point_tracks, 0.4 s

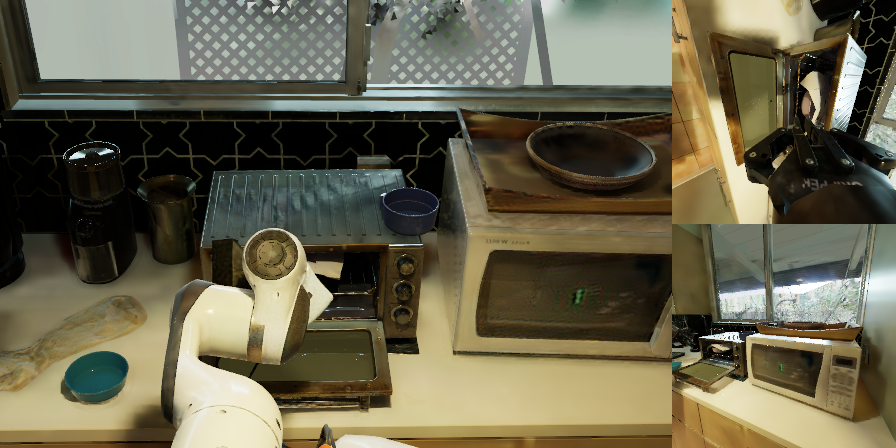R -91 114 1313, -2 22 97, -2 -97 22, 16. Camera 1041, 1 -85 -53
0: (280.4, 279.6, 1.196)
1: (283.7, 300.4, 1.309)
2: (283.5, 279.7, 1.317)

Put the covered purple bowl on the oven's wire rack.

0: (279.6, 279.7, 1.195)
1: (282.1, 301.9, 1.307)
2: (281.8, 281.4, 1.315)
